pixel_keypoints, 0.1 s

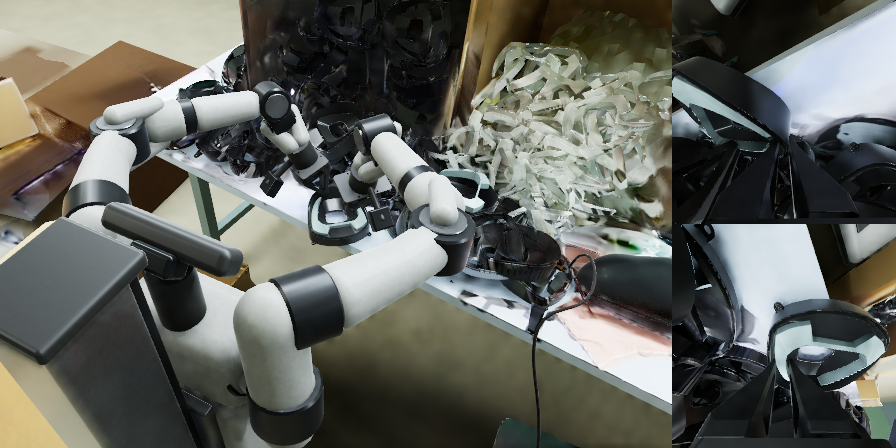R 45 -40 1179, -9 47 88, -92 29 -25, 16. L -29 -75 1217, 37 64 68, -47 -50 73, 11. Camera 843, 0 -71 -70

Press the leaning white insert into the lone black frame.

R526423485527465487509473486 L464389500484446497489451503
